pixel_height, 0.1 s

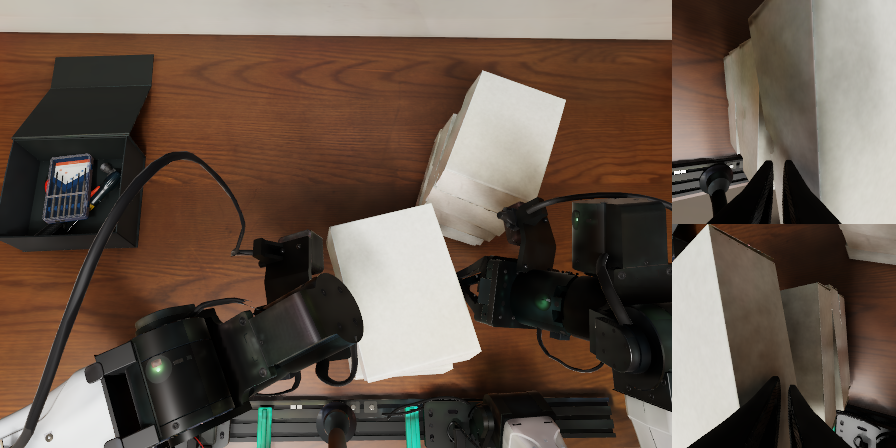R 170 525 108, -49 82 31, 86 50 4, 3. L 20 531 72, 48 82 31, 85 -53 7, 5. Camera 790, 3 94 33, 100 -3 0

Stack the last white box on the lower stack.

R463296242500496503501 L342306243506494502499
